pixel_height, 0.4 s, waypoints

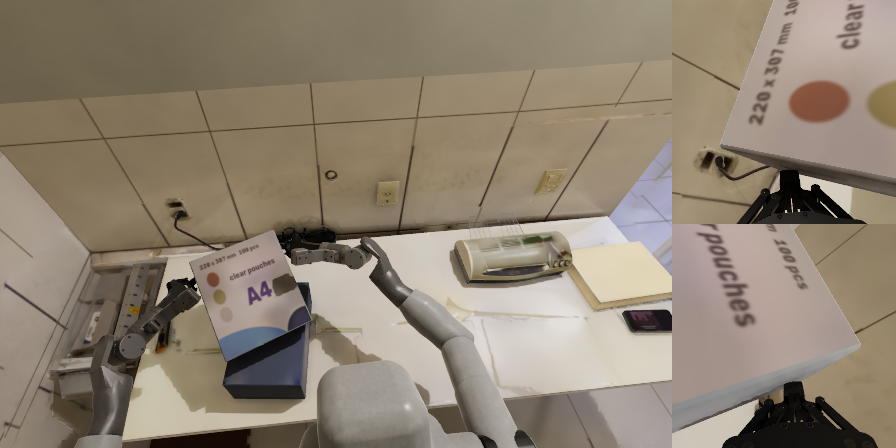R -195 848 663, -92 20 33, 7 -76 65, 0. L -434 845 542, 28 30 91, 56 72 -42, 0. Camera 1129, -2 75 66, 100 3 0

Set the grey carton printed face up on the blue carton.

R275249272500499501500 L201278270502500502500
